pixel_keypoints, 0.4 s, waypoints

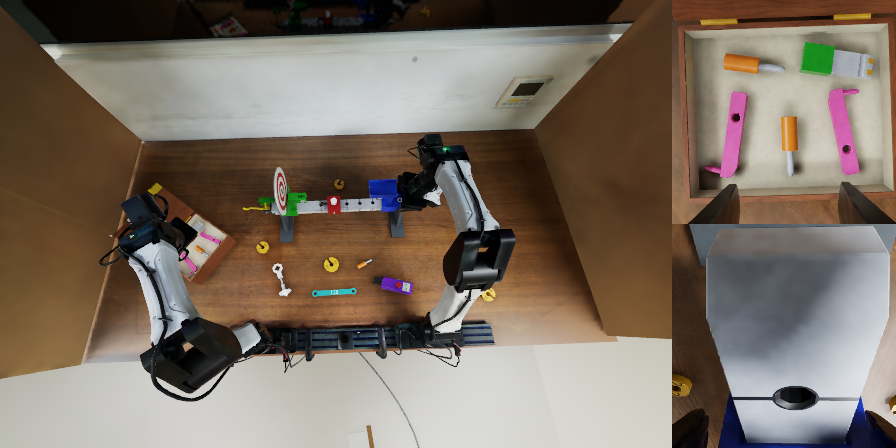R 195 -72 835, -33 34 88, 2 94 -35, 61. L -432 48 747, -33 10 94, 57 -77 28, 40. Camera 909, -1 -35 -94

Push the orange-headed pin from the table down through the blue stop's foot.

R586438499561445503564489495 L335523500352515498339537501
